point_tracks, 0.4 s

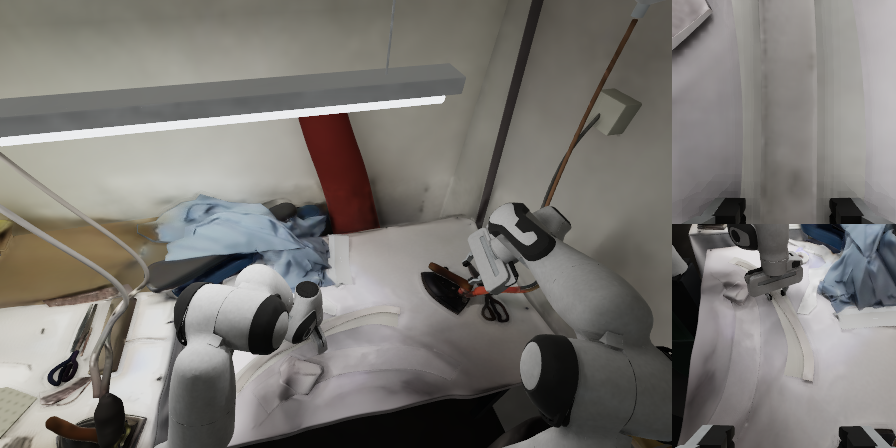R 397 142 1003, -58 57 58, 0 -71 70, 52. L -88 392 1210, -1 70 72, -45 -64 62, 43. Camera 1148, 0 -70 -71
0: (504.3, 250.3, 0.933)
1: (472.8, 281.6, 0.978)
2: (466.1, 262.1, 1.028)
10: (310.0, 316.3, 1.125)
11: (308.0, 325.9, 1.230)
12: (315.2, 340.6, 1.191)

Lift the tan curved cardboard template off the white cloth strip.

0: (504.4, 250.3, 0.933)
1: (473.0, 282.1, 0.977)
2: (466.1, 261.7, 1.030)
10: (310.1, 316.6, 1.128)
11: (309.1, 328.5, 1.227)
12: (314.2, 338.8, 1.200)
